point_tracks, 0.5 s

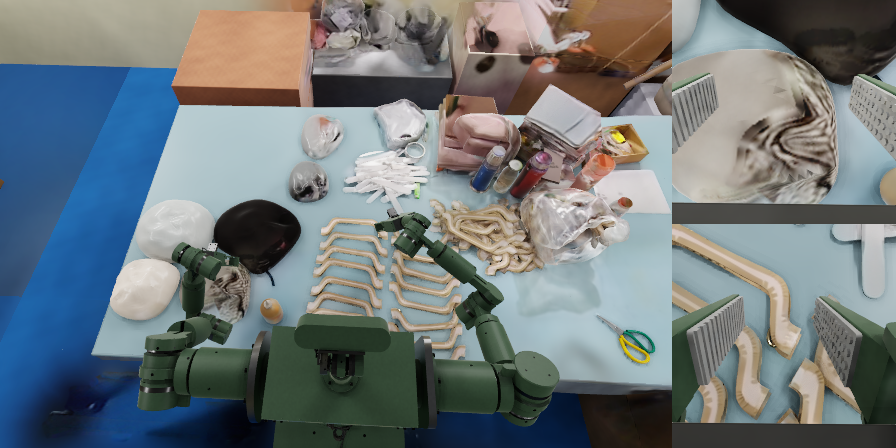R 187 -4 1425, -20 1 98, 92 -35 19, 50. L -401 137 1313, 3 18 98, 100 6 -4, 85. Camera 1350, -1 -48 -88
0: (395.2, 222.4, 1.308)
1: (376.2, 226.1, 1.419)
2: (392.2, 219.8, 1.432)
10: (211.5, 259.6, 1.195)
11: (238.2, 263.2, 1.311)
12: (209.1, 261.3, 1.315)

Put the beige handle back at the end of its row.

done
